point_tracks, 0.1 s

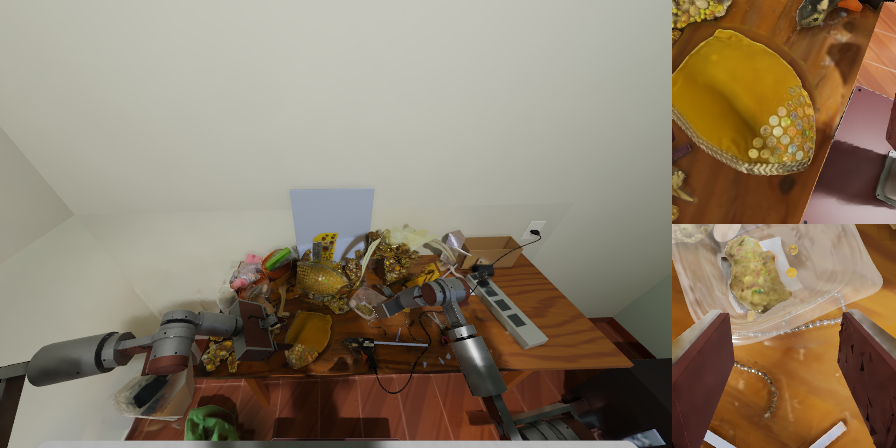R 178 304 852, -23 42 88, 88 -30 37, 40. L -160 330 693, 60 42 68, 44 54 -72, 84. Base. Camera 876, 0 -80 -61
0: (399.0, 301.8, 0.746)
1: (377.2, 309.0, 0.841)
2: (390.2, 302.1, 0.863)
10: (249.3, 328.7, 0.612)
11: (288.3, 348.9, 0.656)
12: (278.8, 318.6, 0.731)
base: (0.000, 0.000, 0.000)

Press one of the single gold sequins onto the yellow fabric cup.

0: (399.0, 301.7, 0.746)
1: (377.3, 308.9, 0.841)
2: (390.1, 302.0, 0.863)
10: (249.3, 328.8, 0.612)
11: (288.3, 349.0, 0.656)
12: (278.8, 318.7, 0.731)
base: (0.009, 0.002, 0.000)
